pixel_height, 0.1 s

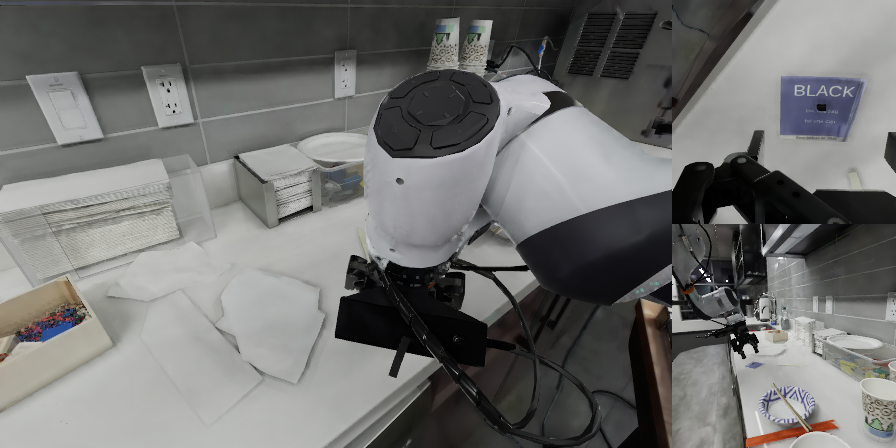R 94 359 338, 11 90 41, -97 0 25, 88. Camera 405, 0 55 84, 100 0 0

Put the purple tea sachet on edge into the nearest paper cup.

R400312028500503500500
